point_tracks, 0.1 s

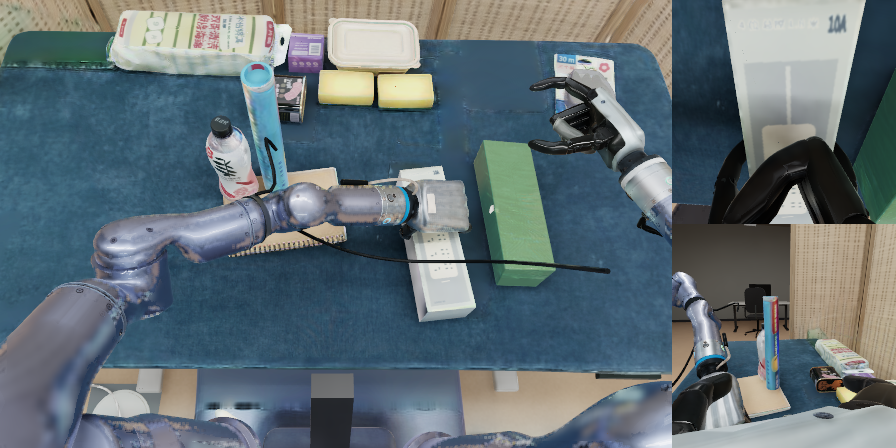R 285 -150 744, -99 -17 2, 16 -89 43, 90, tips -12 79 135, -18 155 142, -26 78 89, -36 77 70, -51 83 60. L 158 14 888, 0 59 80, 99 -10 7, 70, tips 25 82 126, 41 140 141, 37 73 85, 46 78 65, 62 74 56. Camera 850, 2 -44 -90
0: (620.2, 132.5, 0.741)
1: (536.3, 150.5, 0.720)
2: (536.1, 88.5, 0.767)
3: (-0.012, 0.079, 0.135)
4: (-0.018, 0.155, 0.142)
5: (-0.026, 0.078, 0.089)
6: (-0.036, 0.077, 0.070)
7: (-0.051, 0.083, 0.060)
10: (439.8, 185.9, 0.792)
11: (454.6, 229.4, 0.892)
12: (402.8, 234.6, 0.885)
13: (0.025, 0.082, 0.126)
14: (0.041, 0.140, 0.141)
15: (0.037, 0.073, 0.085)
16: (0.046, 0.078, 0.065)
17: (0.062, 0.074, 0.056)

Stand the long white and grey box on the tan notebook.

0: (620.1, 132.6, 0.741)
1: (536.2, 152.5, 0.719)
2: (536.0, 86.8, 0.769)
10: (441.3, 181.0, 0.771)
11: (448.7, 224.4, 0.872)
12: (409.9, 228.3, 0.868)
13: (0.025, 0.081, 0.127)
